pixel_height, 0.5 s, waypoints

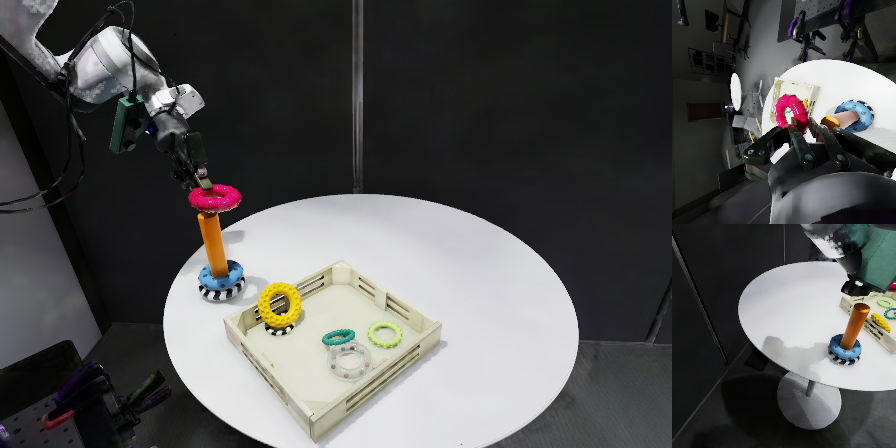R -265 310 705, 51 63 -58, -53 76 37, 28. Camera 568, -1 49 87, 100 2 0

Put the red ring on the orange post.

R197197217504507484472
